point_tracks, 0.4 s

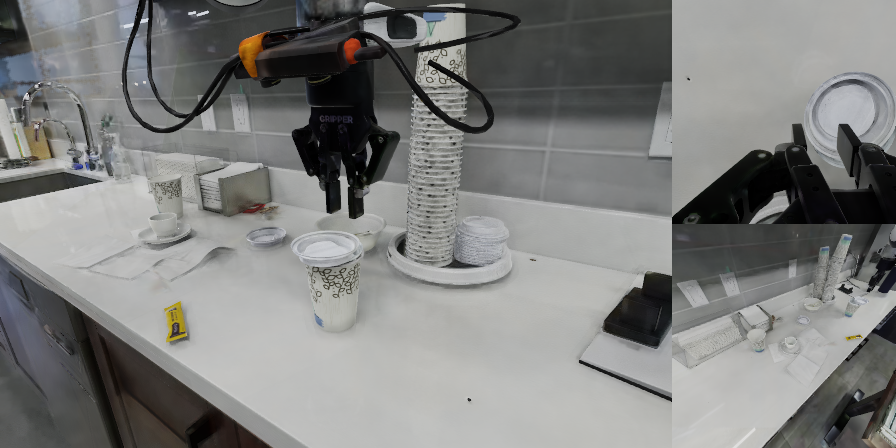R 10 -24 472, 4 94 34, -79 -18 59, 29. Camera 341, -5 -94 -34
0: (341.0, 99.6, 0.431)
1: (361.3, 207.0, 0.458)
2: (328.6, 200.8, 0.487)

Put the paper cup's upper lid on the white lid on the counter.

0: (346.6, 137.3, 0.447)
1: (366.0, 238.9, 0.474)
2: (334.0, 230.9, 0.503)
